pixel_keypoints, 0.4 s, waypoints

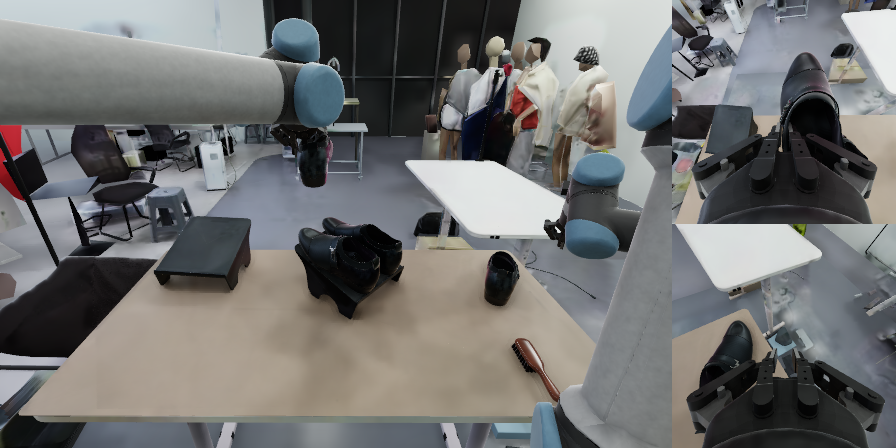R 602 52 821, 37 54 76, 83 17 -53, 25. L -89 -180 775, -9 41 91, 100 6 7, 9. Camera 583, 0 -90 -45

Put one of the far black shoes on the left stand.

R742492500724527498741533502 L419389627431431610423430611
